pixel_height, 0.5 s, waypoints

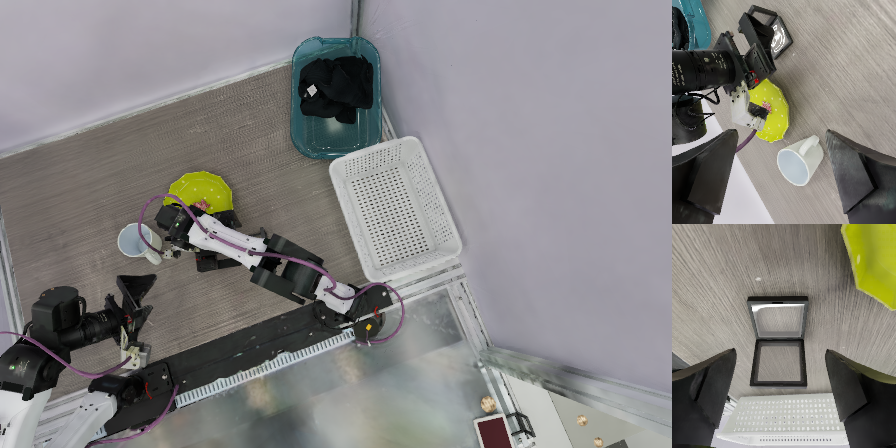R -261 1029 164, 1 100 -1, -17 1 99, 86. L -409 884 23, 68 67 31, -31 65 -70, 86. Camera 1107, 0 98 20, 100 0 0

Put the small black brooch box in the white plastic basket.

R238245074500498499501 L150297224500500500501
